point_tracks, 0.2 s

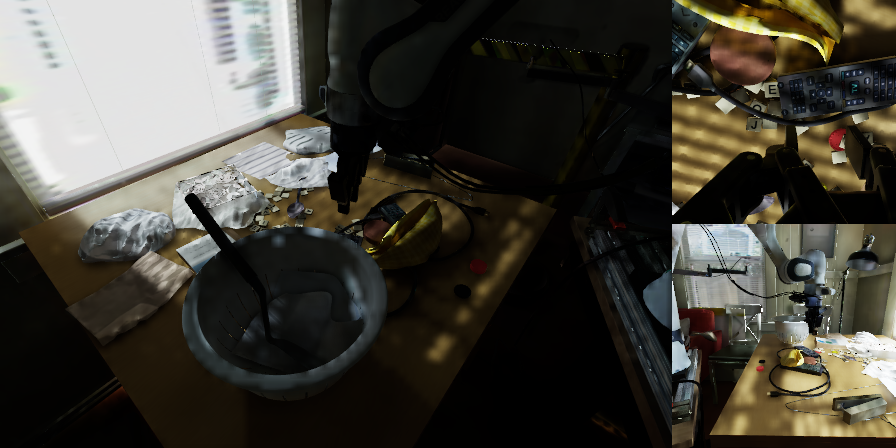R 23 -42 652, -3 76 64, -41 58 -71, 40. Camera 520, 0 -76 -65
0: (352.2, 144.1, 0.575)
1: (354.0, 193.8, 0.673)
2: (342.0, 210.6, 0.631)

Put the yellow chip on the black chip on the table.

0: (295.1, 154.1, 0.615)
1: (305.5, 199.1, 0.714)
2: (293.9, 216.2, 0.671)
